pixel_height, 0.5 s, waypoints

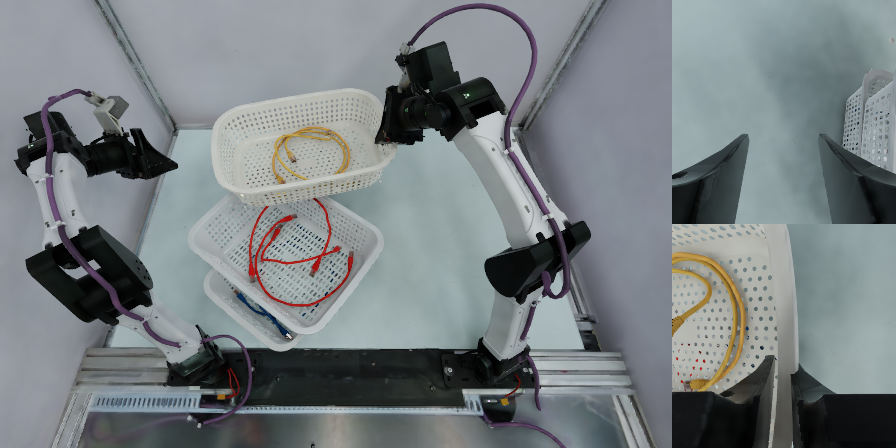R 86 544 531, -38 69 61, 92 35 18, 11. L -400 603 525, 53 47 70, 84 -33 -42, 58. Camera 854, -2 86 51, 100 2 0

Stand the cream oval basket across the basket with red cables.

R364157320501464502489 L163160252502502499501
